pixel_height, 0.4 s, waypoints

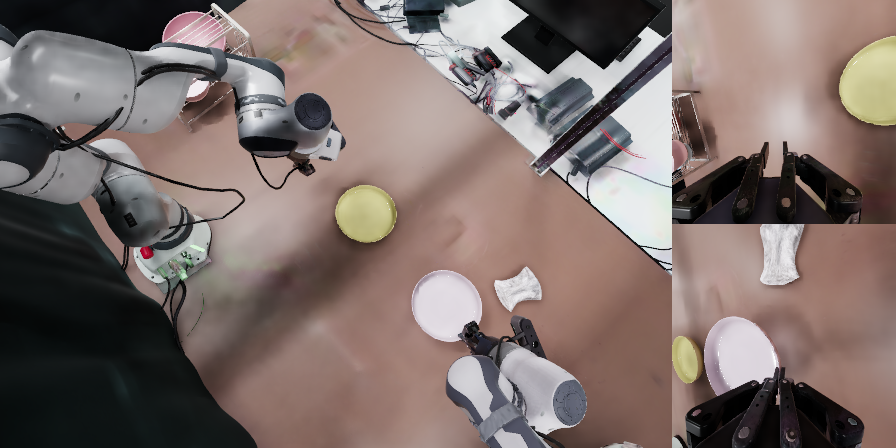R 327 975 24, -15 94 31, 40 34 -85, 4. L -115 889 485, -21 95 24, 54 31 -78, 26. Camera 1053, 0 95 32, 100 0 0

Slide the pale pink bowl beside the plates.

R427290075500500500496 L253125171499491495499
